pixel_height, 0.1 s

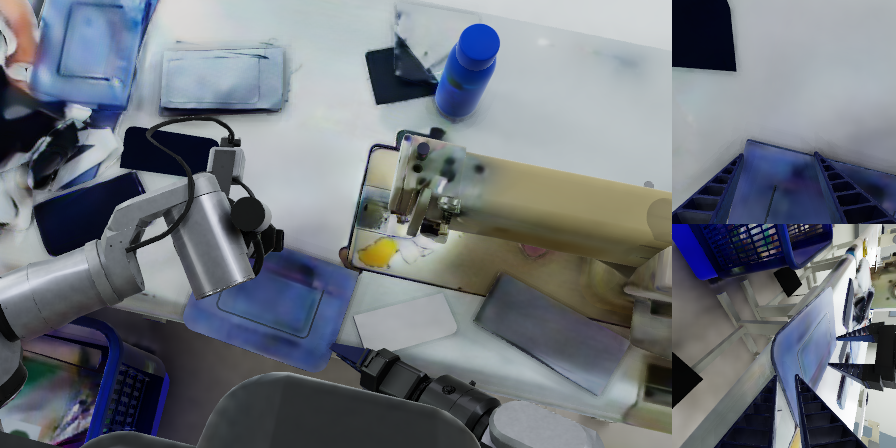R 4 1112 73, -74 57 37, -43 -82 38, 19. L -135 1120 230, 1 97 23, 100 0 -6, 70. Camera 1134, 0 98 22, 100 0 0

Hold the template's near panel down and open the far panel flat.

R339349021500500500501 L237237014500500500501
